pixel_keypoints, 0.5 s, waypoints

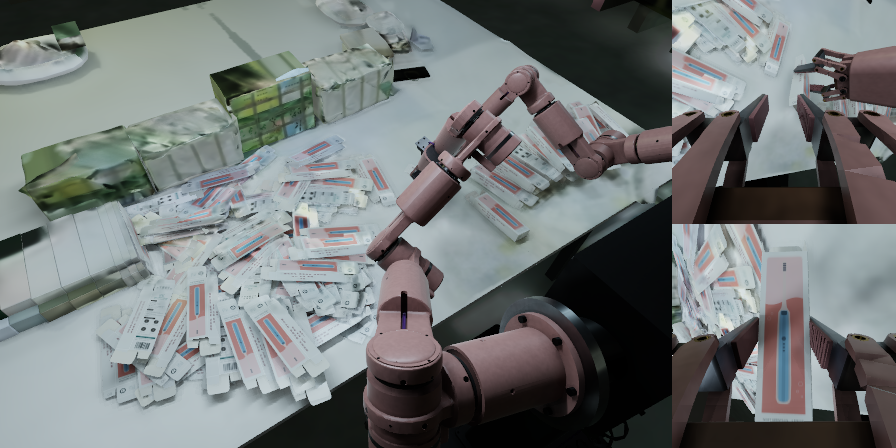R 246 -134 1193, -50 56 66, 86 43 28, 48. L 213 -119 1028, 0 17 99, 80 -60 10, 33. Camera 962, 0 -64 -77

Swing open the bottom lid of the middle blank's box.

R618383500581418504597436494 L605391495602404496584428495
